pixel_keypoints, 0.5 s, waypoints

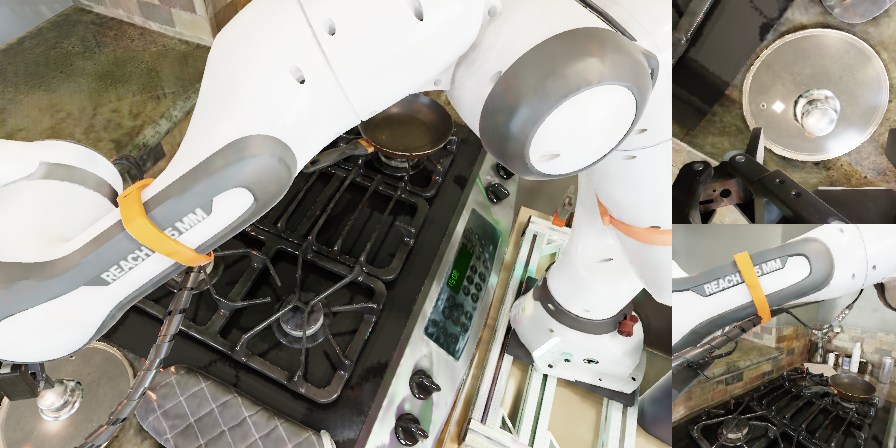R -359 162 555, -15 63 77, 21 78 -59, 88. Camera 685, 0 -61 -79

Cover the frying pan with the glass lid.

R159657502209659503189789497
